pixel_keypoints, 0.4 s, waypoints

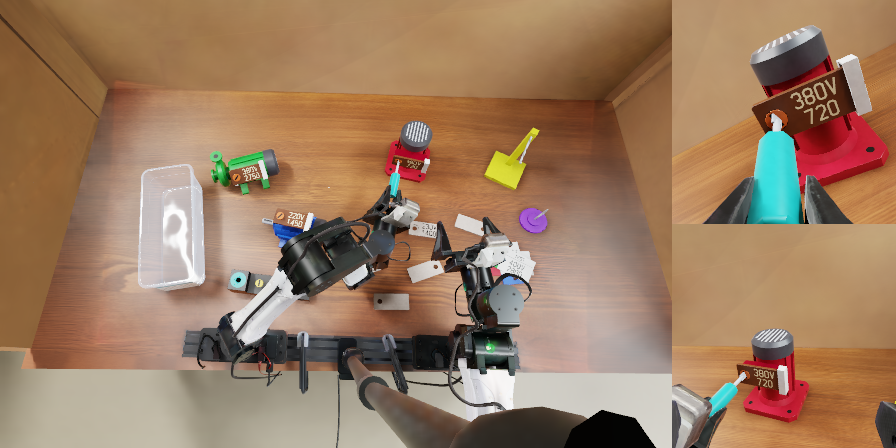R 262 2 753, -12 -94 33, 99 -9 10, 95. L 142 -80 918, 25 -90 35, 90 35 27, 22. Camera 930, -1 -36 -93

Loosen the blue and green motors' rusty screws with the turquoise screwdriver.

R641587500600505500652497500 L546516502559454500552450507
